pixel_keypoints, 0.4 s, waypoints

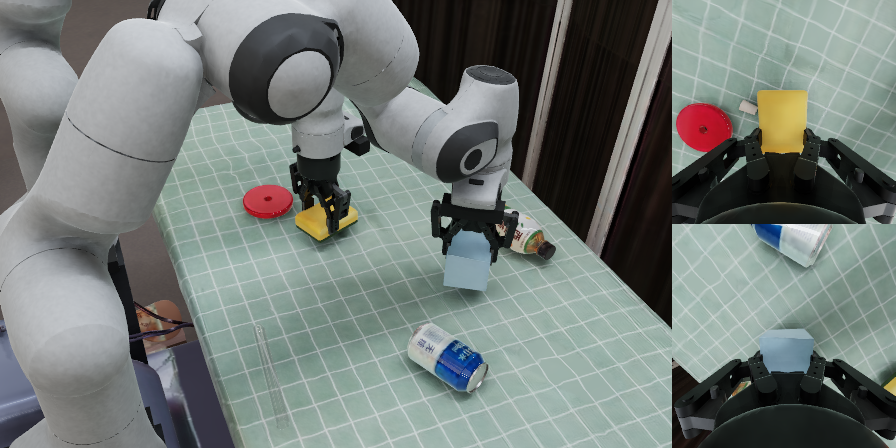R 221 48 1242, 2 77 63, -97 -15 21, 60. L -29 -11 1363, 1 78 63, 67 46 -58, 55. Camera 901, 0 -77 -63

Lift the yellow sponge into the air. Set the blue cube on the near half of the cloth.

R637453494647545496610535492 L476401498488494501467471495
